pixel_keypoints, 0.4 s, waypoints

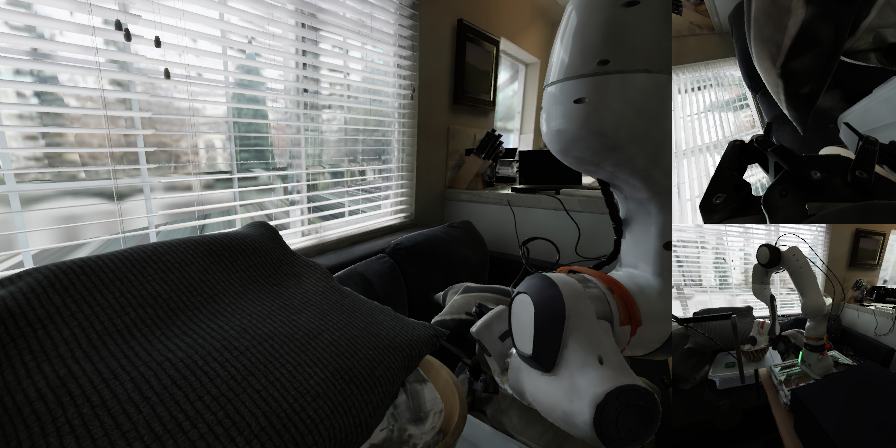R 262 224 652, -5 12 99, -15 98 -12, 87. Camera 376, -2 -98 -20

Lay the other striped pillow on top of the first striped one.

R655555470635548479638626432
